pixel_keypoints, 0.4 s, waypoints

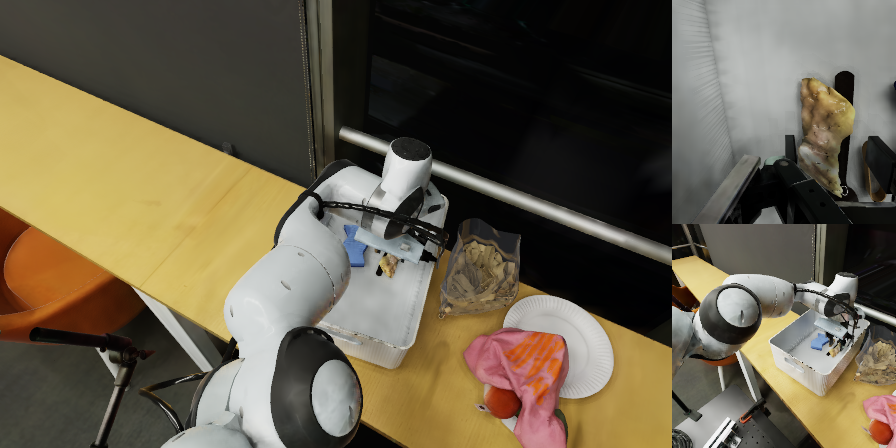R 133 69 1020, 1 58 81, -91 -34 25, 56. Camera 918, -1 -58 -81

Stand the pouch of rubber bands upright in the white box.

R580431340592500355550480358
